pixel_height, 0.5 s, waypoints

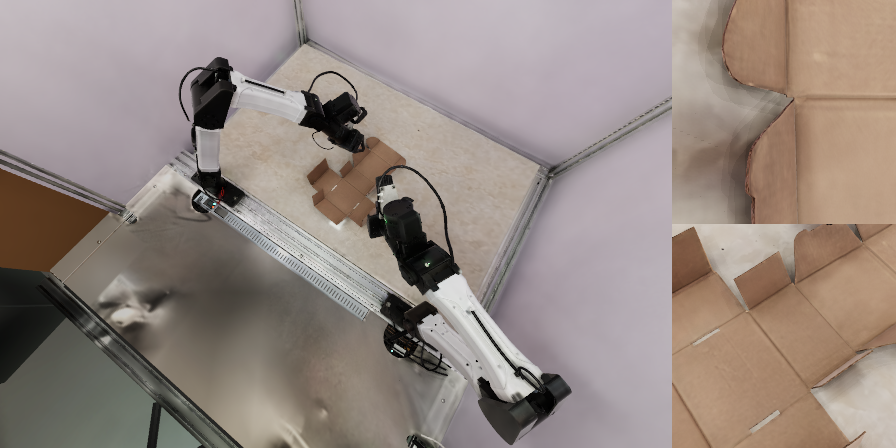R 111 611 240, -19 61 77, 97 0 24, 0. L 67 747 518, 54 83 13, 70 -36 -61, 57. Camera 819, 0 96 30, 100 0 0

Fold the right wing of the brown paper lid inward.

R378205208500500500500 L360152033500500501499
